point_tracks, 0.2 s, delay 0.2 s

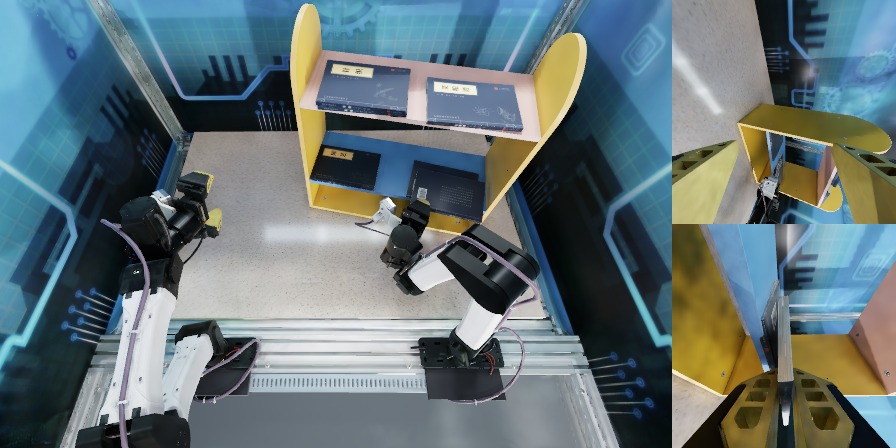R 232 -51 823, 53 -74 42, 0 -50 -87, 8. L -278 -63 709, 28 -64 71, 8 -73 -68, 92. Camera 849, -1 -50 -86
0: (404.0, 239.2, 0.773)
1: (422.9, 207.7, 0.835)
2: (425.4, 201.8, 0.811)
10: (179.4, 230.9, 0.623)
11: (208.5, 175.7, 0.671)
12: (217.7, 214.7, 0.747)

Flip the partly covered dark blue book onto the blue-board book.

0: (403.7, 240.4, 0.780)
1: (421.7, 208.0, 0.840)
2: (423.3, 203.8, 0.823)
10: (179.4, 230.9, 0.623)
11: (208.5, 175.5, 0.670)
12: (217.7, 214.8, 0.748)
